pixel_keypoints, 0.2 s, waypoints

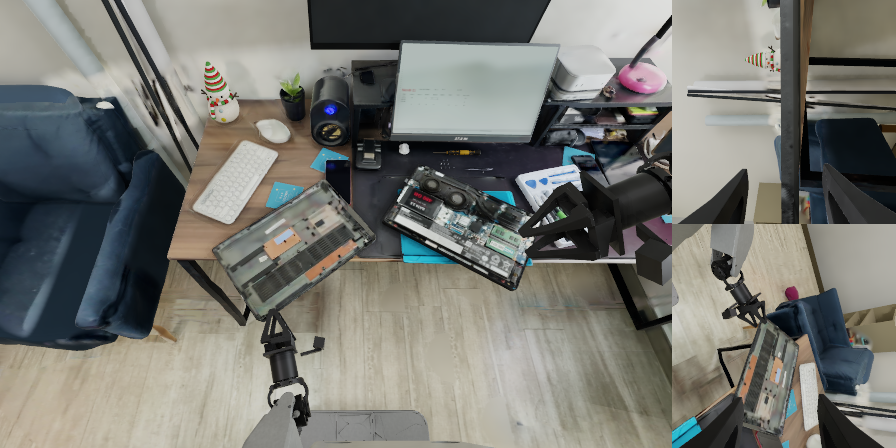R 269 23 454, -84 43 32, -54 -66 -52, 45. L -146 219 794, -25 -86 44, 0 46 89, 45. Camera 795, 0 -51 -86

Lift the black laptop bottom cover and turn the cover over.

R793466500700549503689500497 L448710506442636502437628510
